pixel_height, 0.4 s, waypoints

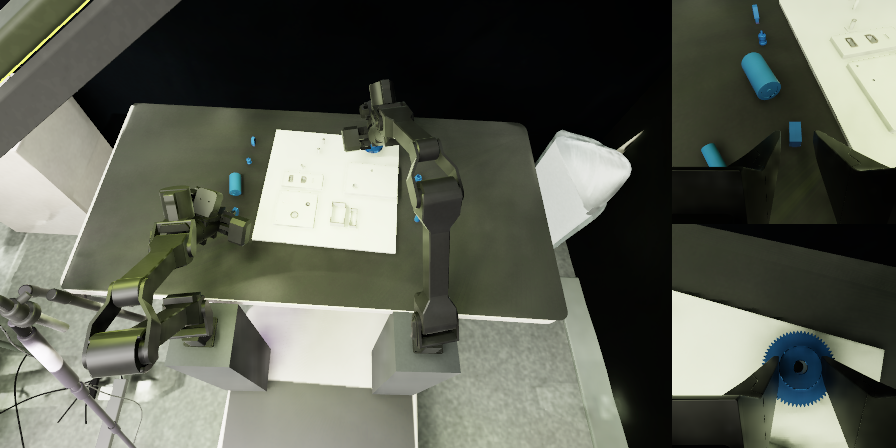R 112 845 717, -9 86 51, 98 0 18, 27. L -259 834 479, 27 64 72, 94 -1 -35, 25. Camera 887, 1 88 47, 100 -1 0

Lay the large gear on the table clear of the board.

R405139066500518501473 L227212053500500500501
